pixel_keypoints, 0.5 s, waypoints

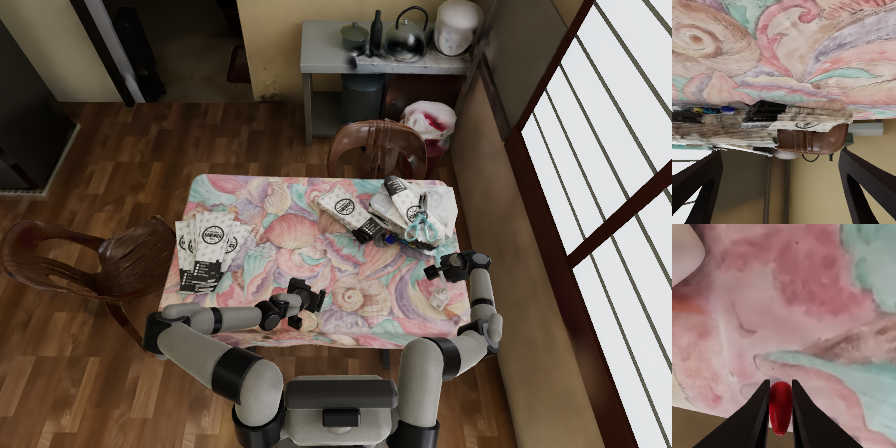R 401 194 1421, -2 56 83, -27 -80 53, 14. L -72 204 1285, 35 -21 91, -90 -35 26, 73. Camera 1318, 2 -54 -84

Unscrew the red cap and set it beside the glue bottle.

R620557504612584507610577501 L457614502460586501484601504
